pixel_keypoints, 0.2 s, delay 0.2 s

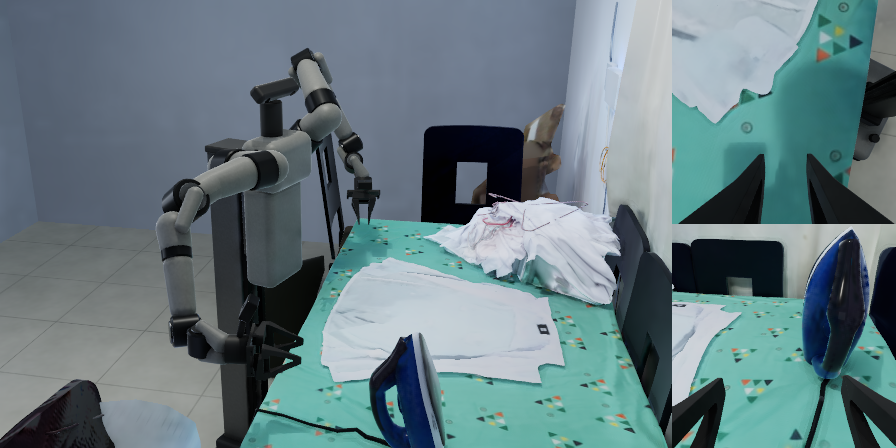R -76 244 1419, 100 2 0, -1 32 -95, 73. L 86 -10 2261, 1 97 -23, -100 1 -1, 26. Base. Camera 880, 0 -94 -34

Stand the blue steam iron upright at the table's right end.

R399686500462671502459707498 L527439500519495500536495500 B481506500
